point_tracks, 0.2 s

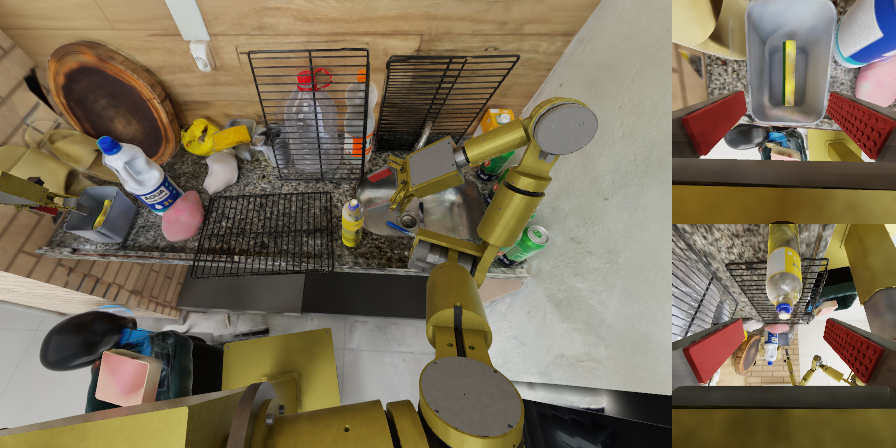R 81 -70 624, -75 27 60, -5 88 -47, 81. L -733 -34 734, 1 28 96, 100 -2 -1, 81. Base. Camera 916, -2 -47 -88
0: (418.0, 174.8, 0.552)
1: (370.2, 177.2, 0.648)
2: (370.5, 212.9, 0.600)
10: (21.8, 195.0, 0.618)
11: (89.7, 211.2, 0.733)
12: (53.6, 212.0, 0.734)
base: (0.000, 0.000, 0.000)

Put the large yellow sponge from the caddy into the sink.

0: (408.0, 170.3, 0.561)
1: (361.8, 173.7, 0.656)
2: (361.8, 208.8, 0.606)
10: (21.9, 195.0, 0.619)
11: (90.1, 211.2, 0.733)
12: (53.3, 212.0, 0.734)
base: (0.000, 0.000, -0.001)
